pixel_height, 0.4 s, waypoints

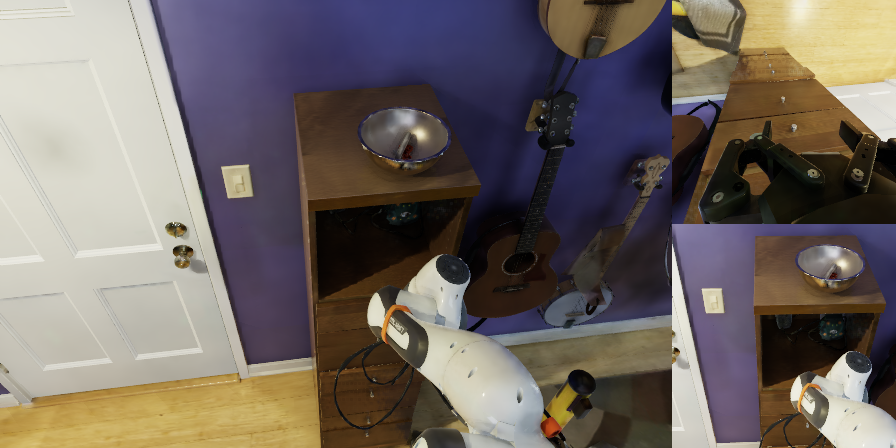R 149 1042 672, -21 94 25, -97 -19 -13, 86. Camera 1278, 0 71 70, 100 0 0

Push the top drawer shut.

done
